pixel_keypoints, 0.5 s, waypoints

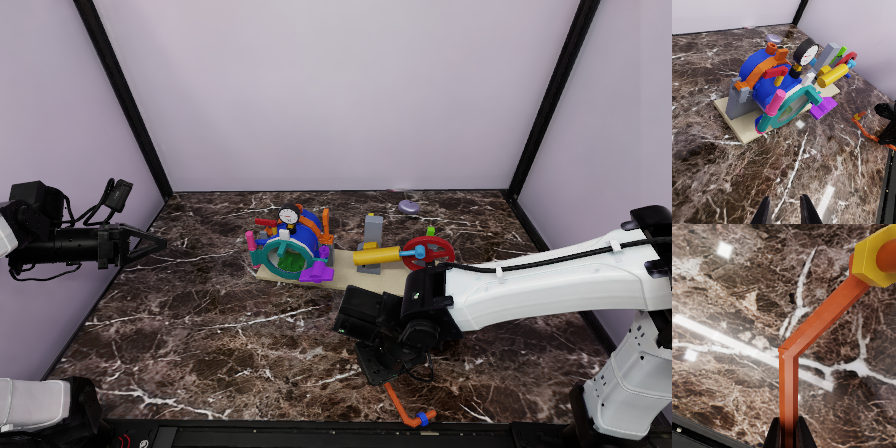R 76 252 588, -12 59 80, 92 -24 32, 9. L -330 35 611, 84 1 55, 54 15 -83, 19. Camera 634, -2 -76 -65

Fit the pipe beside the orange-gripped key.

R543618477506644485516642483 L245525498327526504325521496
